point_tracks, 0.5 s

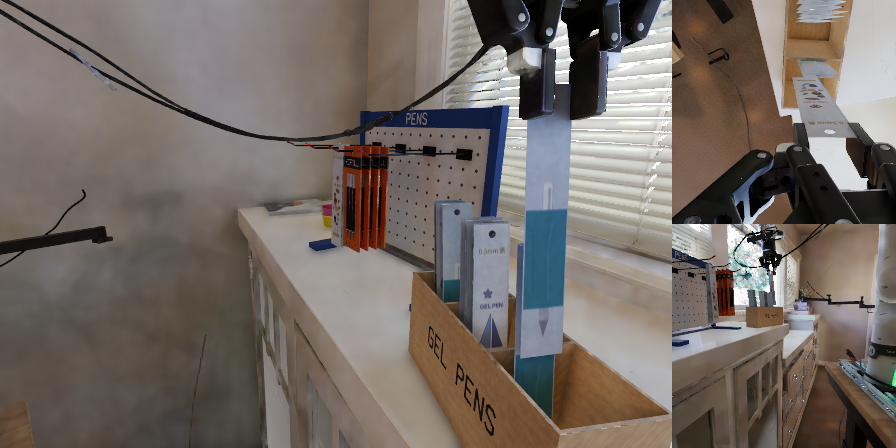R 141 -79 228, 2 99 10, 98 -4 19, 33. Camera 272, 0 -96 -27
0: (570.2, -111.0, 0.216)
1: (524.6, 96.7, 0.223)
2: (597.5, 98.9, 0.233)

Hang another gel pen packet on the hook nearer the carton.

0: (463.6, -142.2, 0.214)
1: (438.8, 66.8, 0.219)
2: (484.9, 73.5, 0.236)
